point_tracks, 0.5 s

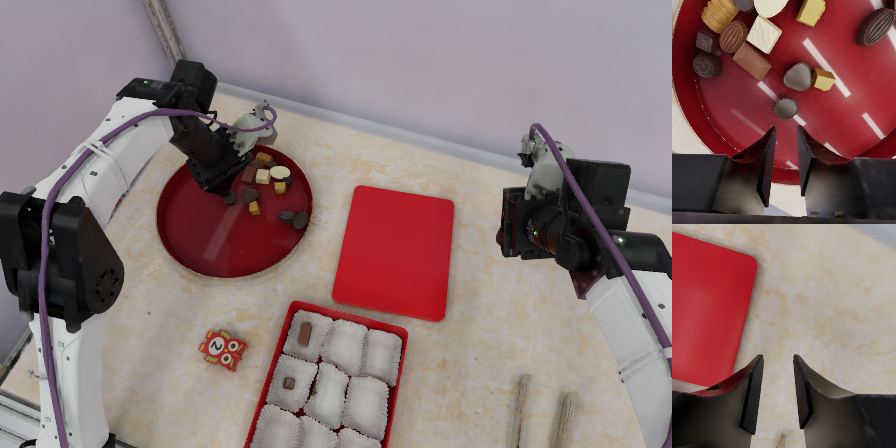R 279 16 682, -5 -22 97, 100 -7 3, 32. L -211 -73 808, 30 31 90, 46 78 -42, 22. Camera 750, 0 -46 -89
0: (553.1, 256.5, 0.566)
1: (496.1, 235.3, 0.682)
2: (528.2, 233.0, 0.683)
10: (183.8, 156.5, 0.700)
11: (227.6, 193.5, 0.799)
12: (219.8, 176.8, 0.817)

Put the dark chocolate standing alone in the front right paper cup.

0: (553.1, 256.4, 0.566)
1: (496.1, 235.3, 0.682)
2: (528.3, 232.9, 0.683)
10: (186.8, 159.5, 0.708)
11: (231.7, 200.1, 0.803)
12: (220.0, 175.0, 0.829)
